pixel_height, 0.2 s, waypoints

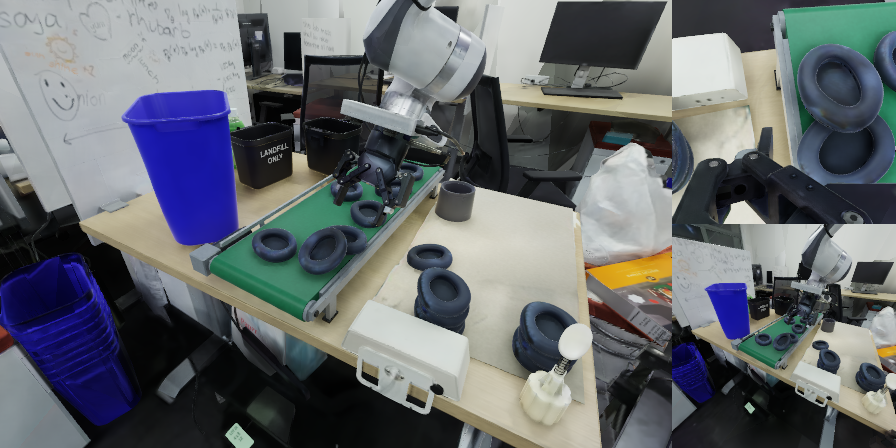R 36 308 529, -42 82 -38, -76 -9 65, 89. Camera 465, 0 53 85, 100 0 0

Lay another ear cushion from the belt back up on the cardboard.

R338212163505487489500
